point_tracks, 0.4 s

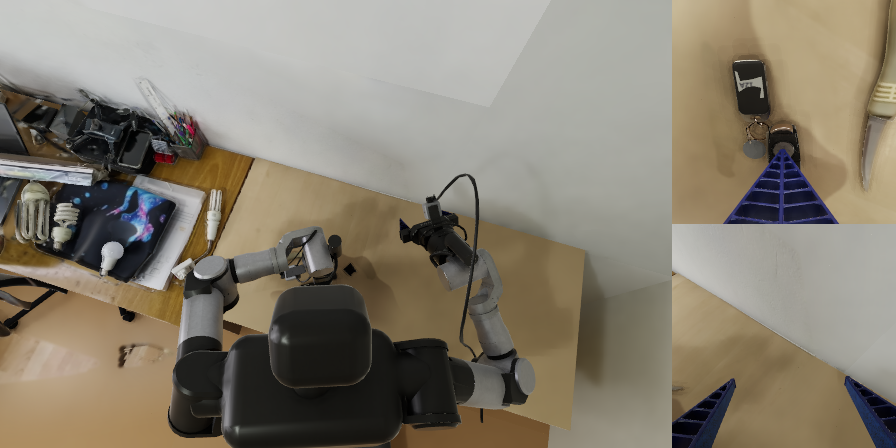R 242 -26 1186, -27 -52 81, 94 -31 11, 103. L -41 168 1298, -1 36 93, -18 -92 35, 0. Camera 1299, 0 -35 -94
0: (436.7, 237.4, 1.089)
1: (398.4, 221.5, 1.179)
2: (436.8, 208.8, 1.193)
10: (322.5, 265.9, 1.186)
11: (322.9, 272.7, 1.301)
12: (324.0, 278.6, 1.294)

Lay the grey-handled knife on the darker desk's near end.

10: (322.5, 262.8, 1.154)
11: (323.1, 269.8, 1.269)
12: (324.1, 275.9, 1.262)
